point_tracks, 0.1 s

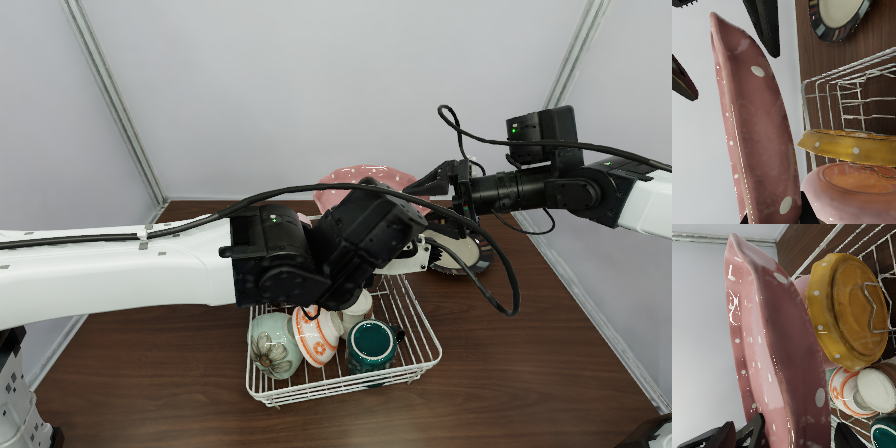R 129 -29 496, -87 12 49, 38 79 49, 57. L 41 9 468, 23 -25 94, -9 96 27, 16. Camera 582, 0 -77 -63
0: (498.3, 193.5, 0.437)
1: (409.2, 185.9, 0.477)
2: (421.2, 224.4, 0.514)
10: (347.1, 257.2, 0.355)
11: (361.2, 241.0, 0.473)
12: (363.9, 218.5, 0.463)

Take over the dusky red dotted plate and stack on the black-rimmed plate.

0: (496.6, 196.2, 0.442)
1: (408.4, 188.4, 0.483)
2: (421.0, 227.3, 0.520)
10: (347.0, 257.3, 0.355)
11: (361.6, 236.1, 0.470)
12: (363.1, 223.8, 0.465)
